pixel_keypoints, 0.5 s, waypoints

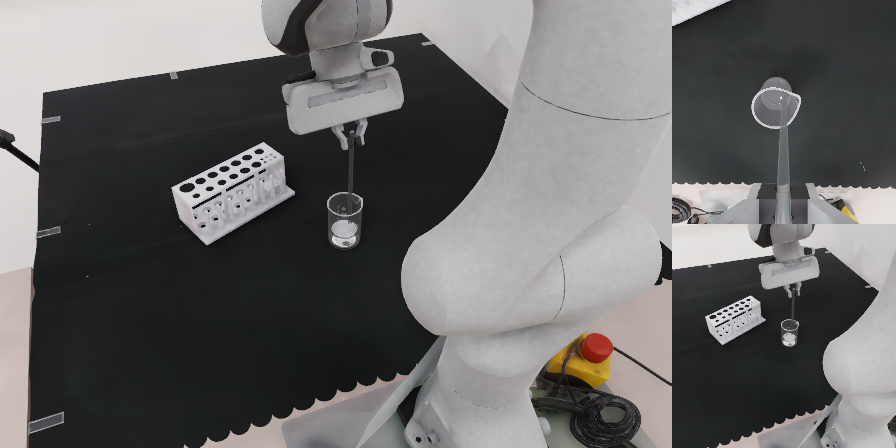R 28 -142 863, 18 91 37, 91 -30 29, 7. Camera 742, 2 -71 -71

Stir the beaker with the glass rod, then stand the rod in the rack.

R497271496498382491509380489
